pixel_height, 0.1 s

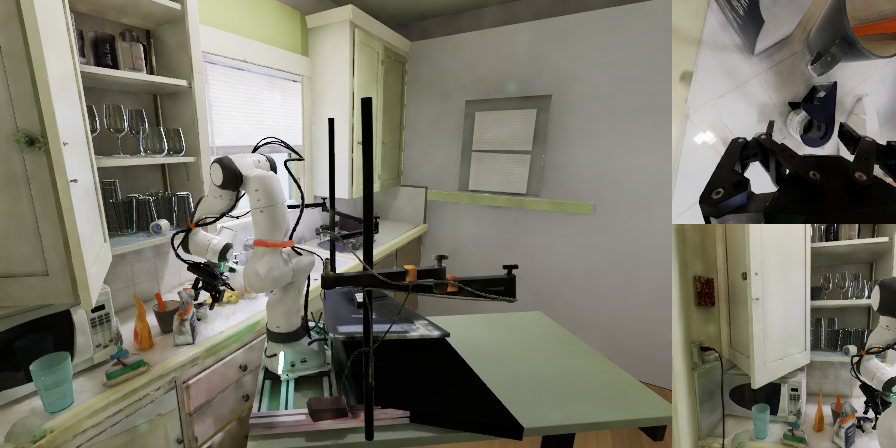R -557 659 1301, -34 93 -13, -88 -27 39, 84. Camera 715, 0 23 97, 100 0 0

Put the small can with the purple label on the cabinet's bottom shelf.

R202308040501502500501
